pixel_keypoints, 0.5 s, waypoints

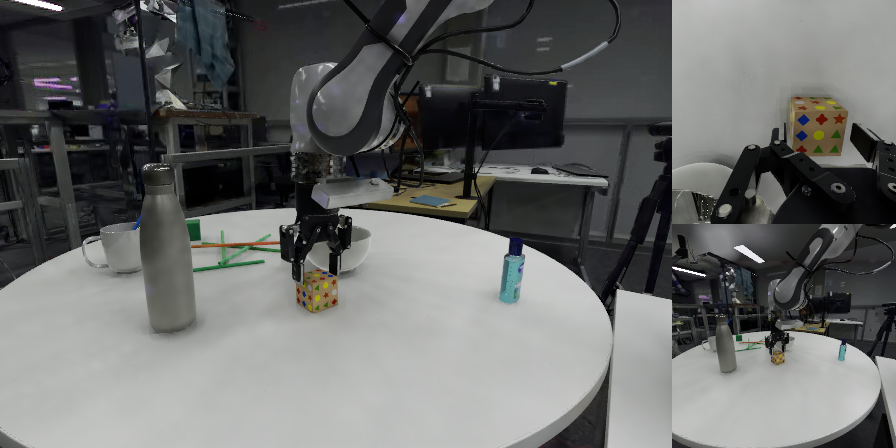R -32 91 668, 0 97 24, -78 15 -61, 72. Camera 306, 1 -97 -25

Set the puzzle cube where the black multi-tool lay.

R480490507493584490469595526
